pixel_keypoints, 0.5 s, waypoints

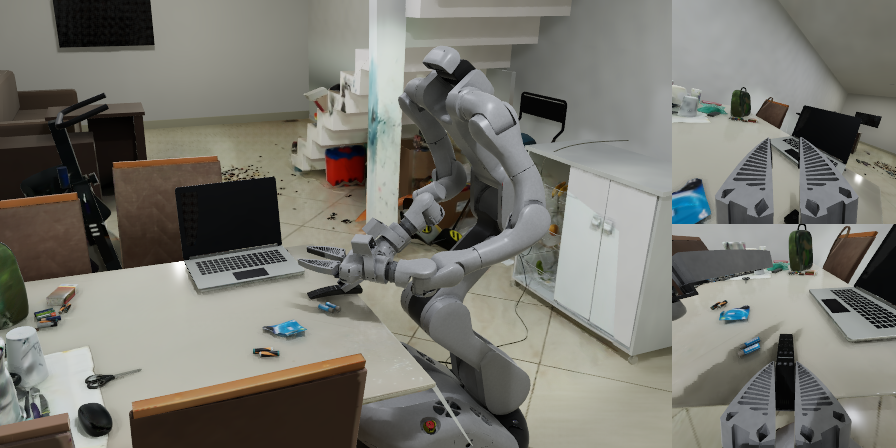R 26 179 1874, -74 67 1, -29 -32 90, 33. L -79 90 1749, -91 -14 39, 40 -54 74, 49. Camera 843, 0 -94 -34

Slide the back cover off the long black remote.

R536538498508581505506577489 L511558500478536501465560498
